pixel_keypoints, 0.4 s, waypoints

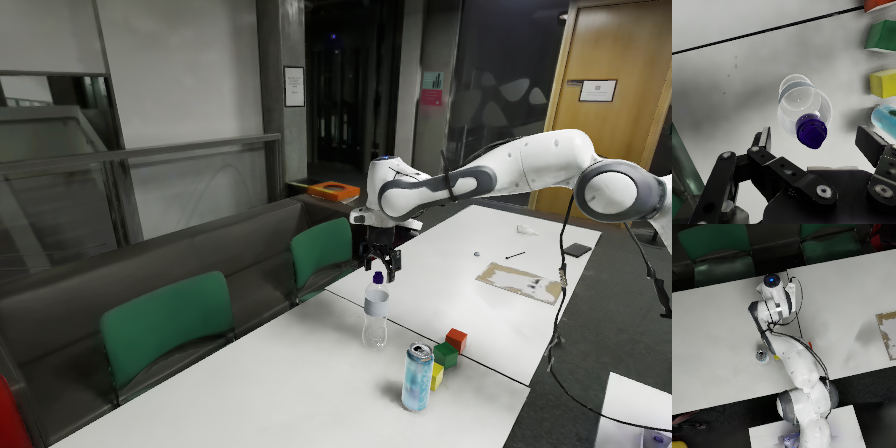R 123 152 1049, -1 94 34, 60 28 -75, 88. Camera 748, 1 -94 -35

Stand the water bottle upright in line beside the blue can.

R544525503530571503556593503
